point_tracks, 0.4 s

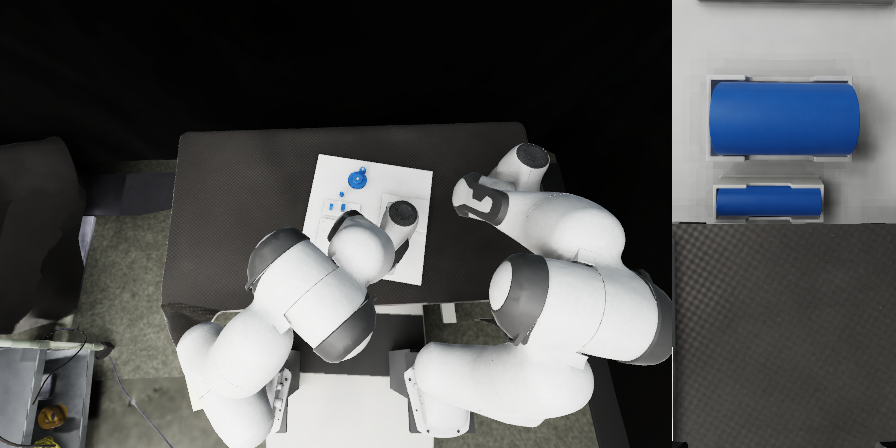R 416 -53 1087, 1 32 95, 98 16 -6, 76. L 161 63 1171, 2 31 95, 17 -94 31, 62. Camera 1173, 0 -32 -95
0: (502.2, 187.1, 0.973)
1: (467.8, 202.2, 1.090)
2: (502.7, 207.7, 1.083)
10: (394.5, 233.4, 1.057)
11: (391.3, 232.2, 1.184)
12: (387.7, 258.2, 1.159)

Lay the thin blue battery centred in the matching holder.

0: (502.3, 187.1, 0.973)
1: (467.7, 202.1, 1.090)
2: (502.8, 207.7, 1.083)
10: (390.1, 216.0, 0.992)
11: (386.5, 217.1, 1.118)
12: (382.6, 244.3, 1.092)
